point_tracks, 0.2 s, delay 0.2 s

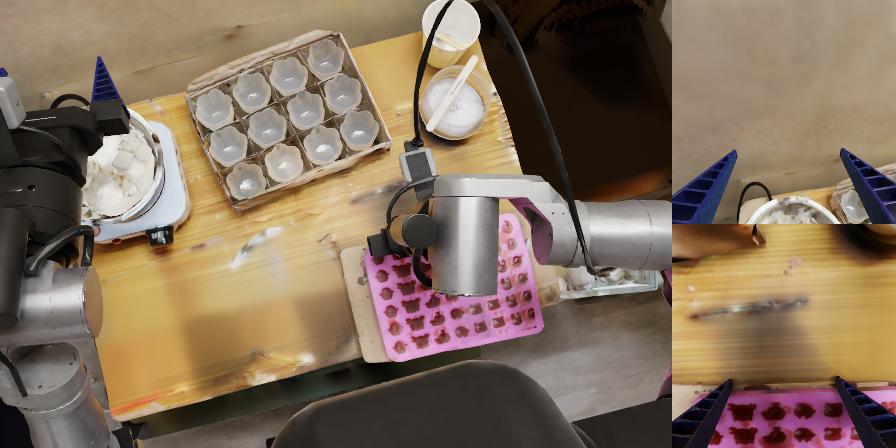R 123 8 946, -6 -7 100, 97 -24 4, 103. L -310 -167 712, -12 -89 45, 99 -12 2, 103. Camera 946, 0 -17 -99
0: (439.0, 236.3, 0.827)
1: (379.7, 239.5, 0.944)
2: (462.1, 219.2, 0.949)
10: (41.9, 163.7, 0.659)
11: (107.6, 63.6, 0.713)
12: (-6.0, 76.9, 0.711)

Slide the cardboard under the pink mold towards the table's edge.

0: (433.9, 252.8, 0.824)
1: (374.9, 256.7, 0.940)
2: (456.4, 232.1, 0.947)
10: (41.9, 163.9, 0.659)
11: (107.5, 63.8, 0.713)
12: (-6.1, 77.2, 0.711)
